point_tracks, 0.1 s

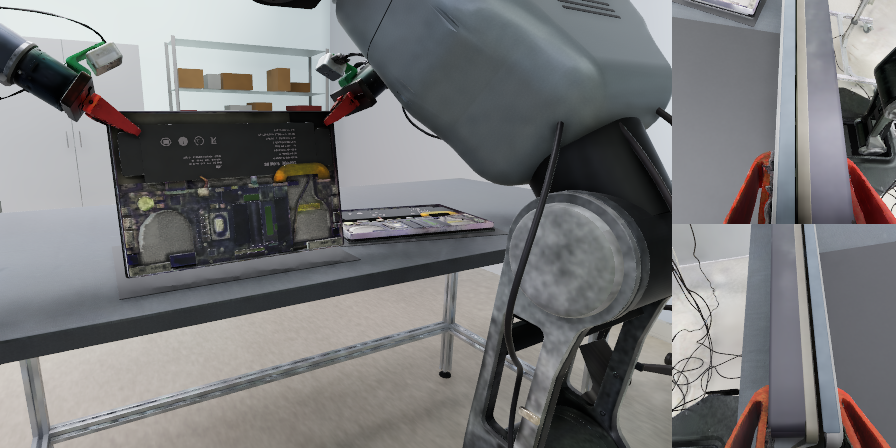R -14 -180 789, -68 67 -30, -43 -4 90, 23. L -300 -135 645, 77 49 41, 46 3 -89, 22. Camera 254, 0 -97 -23
0: (371.8, 83.9, 0.825)
1: (333.0, 120.8, 0.769)
2: (323.0, 124.9, 0.808)
10: (44.5, 79.5, 0.596)
11: (130.6, 128.8, 0.626)
12: (129.4, 133.4, 0.663)

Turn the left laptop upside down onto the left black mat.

0: (373.4, 92.2, 0.822)
1: (333.5, 129.0, 0.769)
2: (326.7, 132.1, 0.794)
10: (45.0, 87.2, 0.593)
11: (132.1, 135.5, 0.628)
12: (131.2, 138.9, 0.653)
